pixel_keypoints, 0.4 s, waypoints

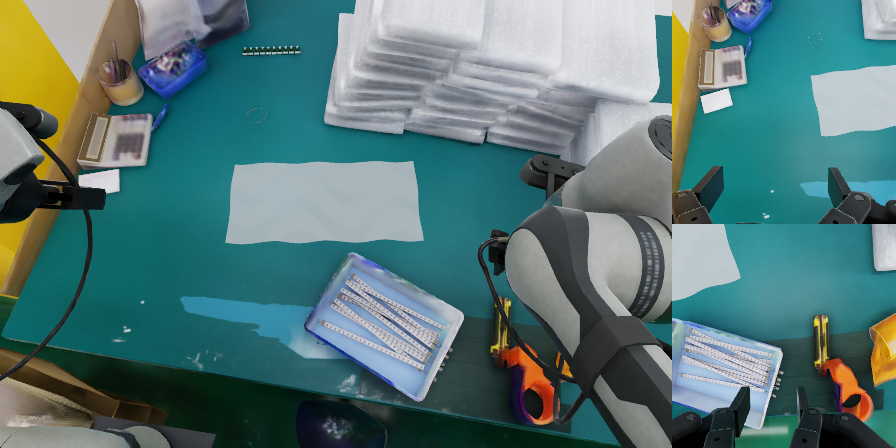R 272 72 701, -5 40 92, 96 28 -6, 44. L -372 -42 650, 5 -3 100, 99 12 -5, 88. Camera 957, 0 -45 -90

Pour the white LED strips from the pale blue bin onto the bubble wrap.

R636497634589552593627575590
